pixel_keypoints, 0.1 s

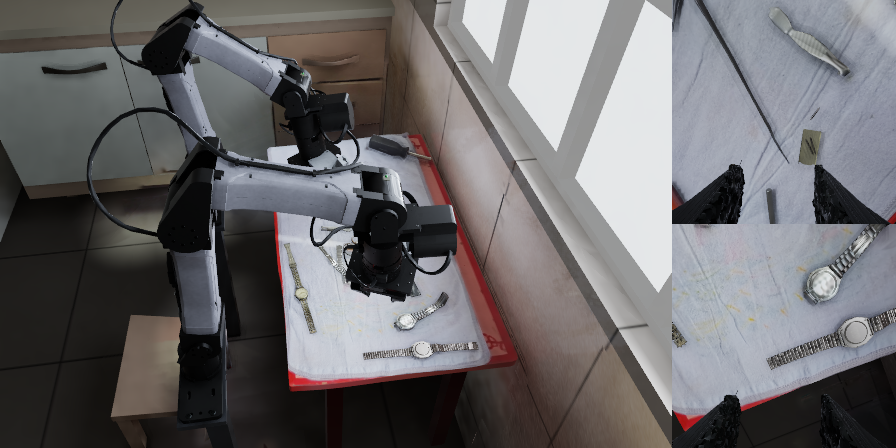R 75 113 921, 6 53 85, 96 20 -19, 41. L -31 -83 1241, 20 75 64, -81 49 -32, 37. Camera 884, 1 -72 -70

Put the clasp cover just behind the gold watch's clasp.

R546550500525595501564608500 L473384504475459507494444504
